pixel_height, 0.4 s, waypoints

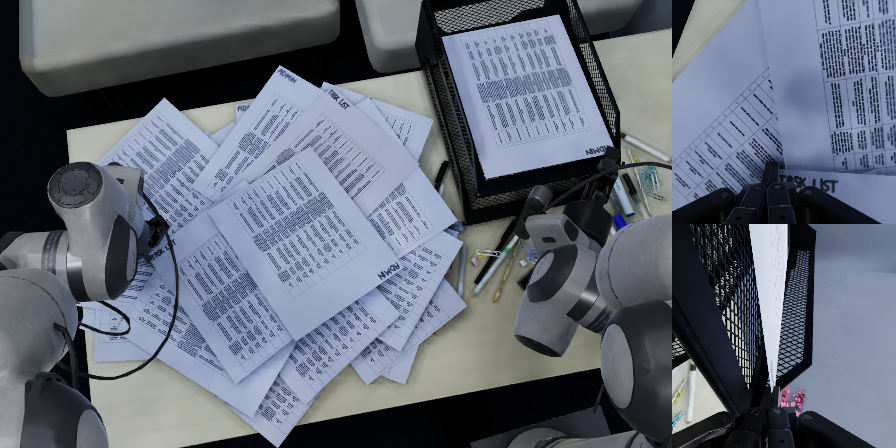R 440 1096 432, 43 12 89, -4 -99 15, 1. L -329 1229 302, 1 100 0, 78 0 62, 0. Camera 1261, 0 96 28, 100 0 0

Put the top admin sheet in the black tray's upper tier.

R611154167495500504516 L145254032500500500501
